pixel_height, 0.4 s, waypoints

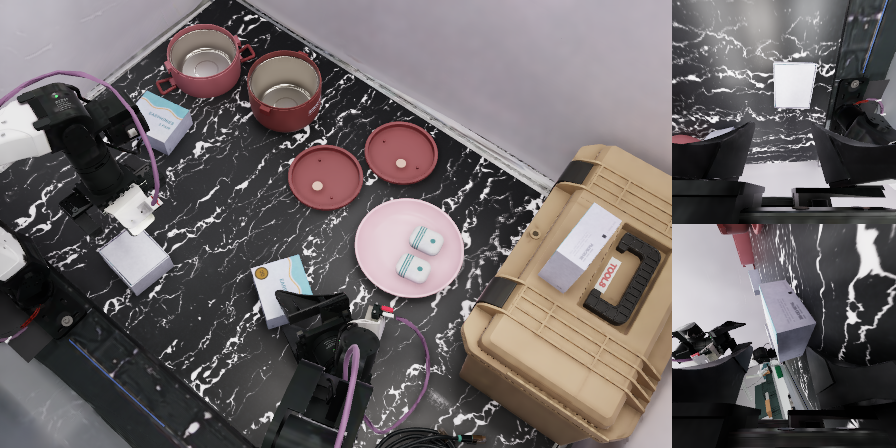R -50 1083 383, -39 35 85, 12 94 -32, 85. L -330 991 528, 23 95 -23, -70 -1 -72, 91. Camera 1131, 3 89 45, 100 -3 0

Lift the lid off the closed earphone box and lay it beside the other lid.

R296329053499500498501 L162230131504513495501
